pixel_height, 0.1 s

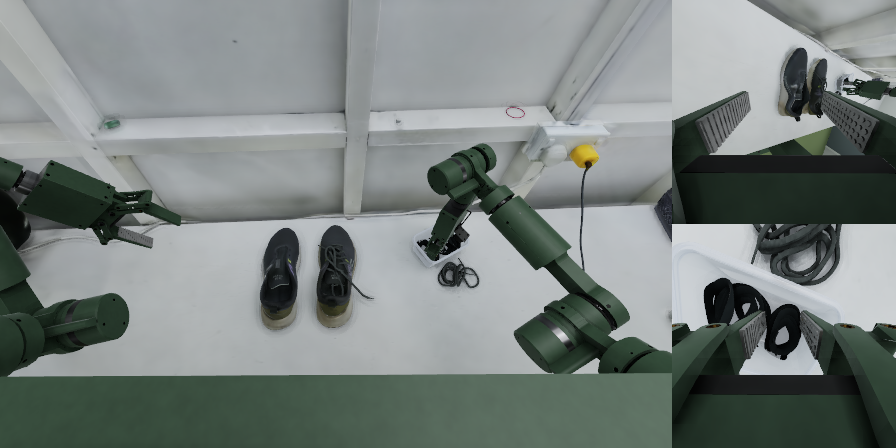R 271 760 444, 0 100 0, -65 0 -76, 43. L -348 544 363, 57 81 13, 79 -58 19, 84. Base. Head 0 55. Camera 787, 0 82 58, 100 0 0

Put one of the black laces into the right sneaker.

R435253022500499500496 L166233244500500500501 B500500500
